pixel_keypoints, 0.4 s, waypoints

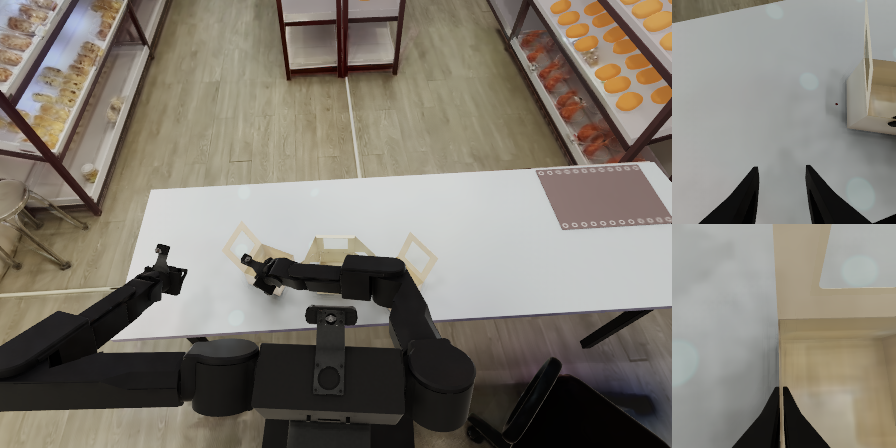R -247 183 1297, -53 27 81, 39 -77 51, 2. L -458 138 1170, 17 -19 97, 98 17 -14, 33. Camera 1240, -2 -56 -83

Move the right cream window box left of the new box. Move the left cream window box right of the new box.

R439575500422591497427577503 L320591500354573500335568501
